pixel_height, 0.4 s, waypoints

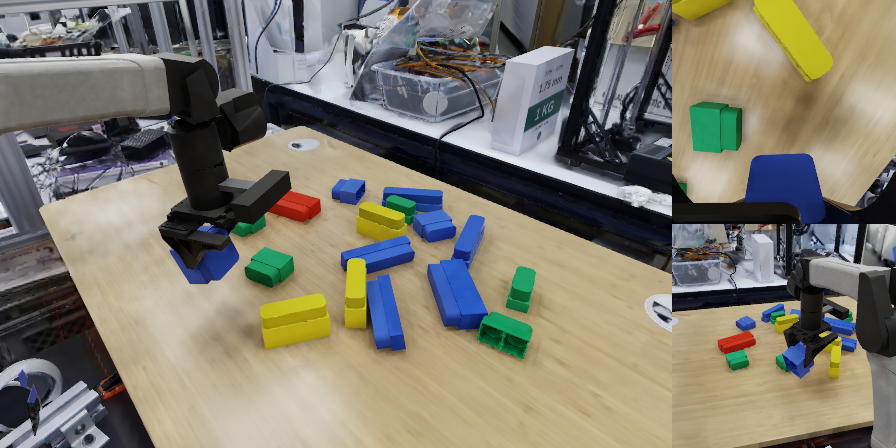R -210 360 506, 5 100 0, -41 2 -91, 60. Camera 468, -2 54 84, 100 4 0

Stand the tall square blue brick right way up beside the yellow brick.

R235225127487476465485
